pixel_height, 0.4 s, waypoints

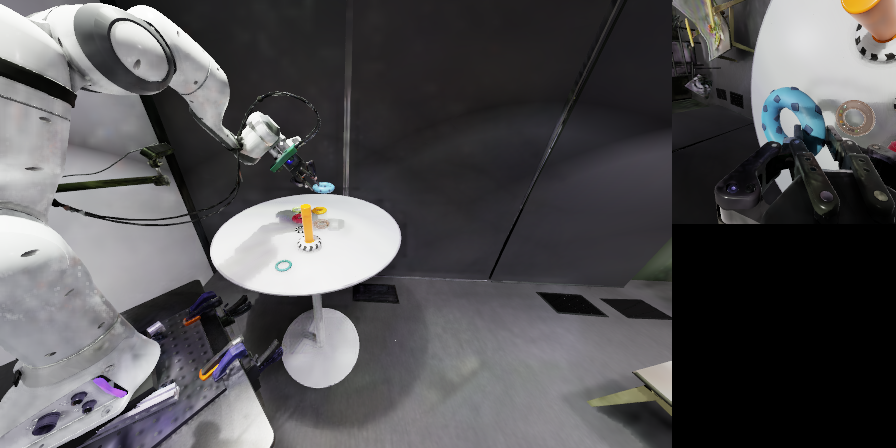R -97 271 835, 64 76 -5, -76 64 5, 28. Camera 498, 0 49 87, 100 1 0

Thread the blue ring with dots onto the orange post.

R304188243501504499472
